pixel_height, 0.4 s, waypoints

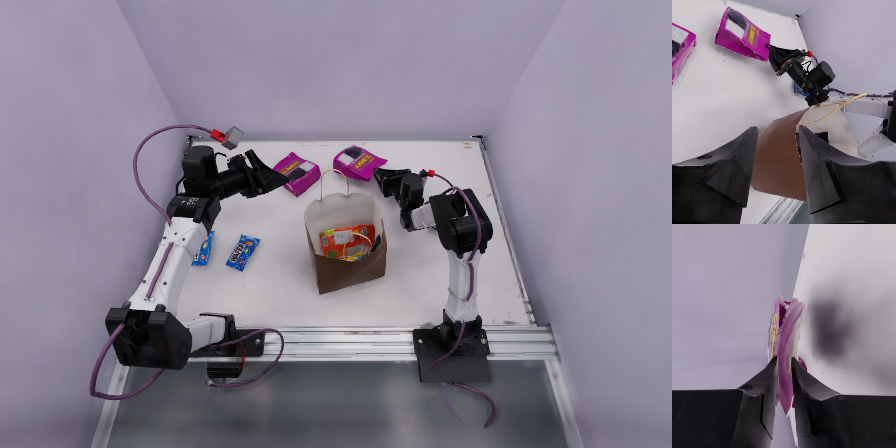R 146 883 698, -25 23 94, 11 97 -21, 14. L -141 661 498, 69 30 66, 63 -69 -35, 45. Camera 969, 0 87 49, 100 -1 0

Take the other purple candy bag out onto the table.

R375177058505501508539 L274190351514534530499
